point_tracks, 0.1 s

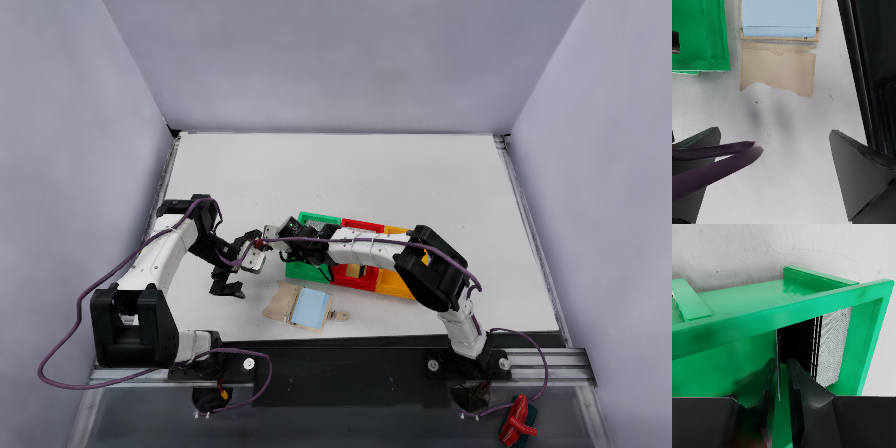R -57 49 1023, -22 -9 97, 17 -98 -5, 8. L -206 126 882, 65 51 57, -23 84 -50, 90. Camera 957, 1 -52 -86
0: (323.4, 248.6, 0.906)
1: (314.6, 246.8, 1.024)
2: (316.3, 237.0, 1.022)
10: (206.8, 253.2, 0.814)
11: (241.2, 298.4, 0.854)
12: (257.1, 256.5, 0.909)

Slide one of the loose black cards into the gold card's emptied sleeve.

0: (323.0, 248.4, 0.905)
1: (314.5, 245.8, 1.023)
2: (316.2, 236.0, 1.021)
10: (206.8, 253.1, 0.814)
11: (241.3, 298.3, 0.854)
12: (257.0, 256.5, 0.909)
